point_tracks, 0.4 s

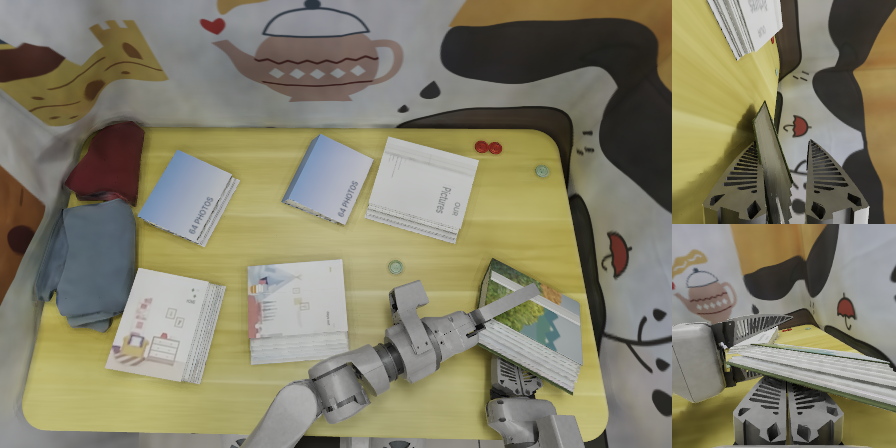R 294 182 718, 1 -85 53, 98 12 16, 0. L 304 125 704, 90 -33 27, 14 -39 -91, 81. Camera 780, -2 -33 -94
0: (521.4, 403.9, 0.654)
1: (500.5, 328.8, 0.717)
2: (511.0, 329.6, 0.720)
10: (457.1, 326.2, 0.671)
11: (532.1, 290.6, 0.658)
12: (500.4, 304.0, 0.750)

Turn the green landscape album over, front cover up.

0: (527.0, 401.8, 0.645)
1: (506.5, 325.3, 0.705)
2: (517.3, 326.3, 0.708)
10: (454.6, 326.7, 0.678)
11: (529.2, 291.3, 0.665)
12: (496.1, 305.4, 0.761)
